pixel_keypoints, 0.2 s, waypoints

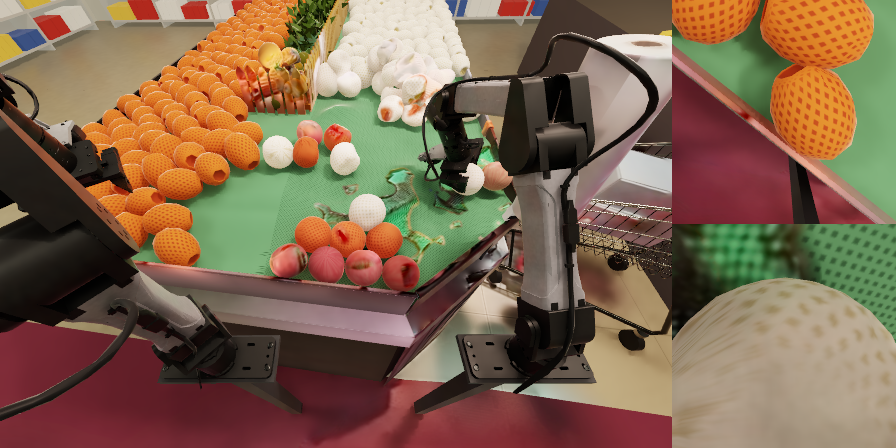R 361 -132 744, 53 53 66, 48 -83 27, 93. L -417 -49 472, -9 41 91, 87 -41 28, 94. Camera 511, -4 -63 -78

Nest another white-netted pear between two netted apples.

R619385512621456513637406514
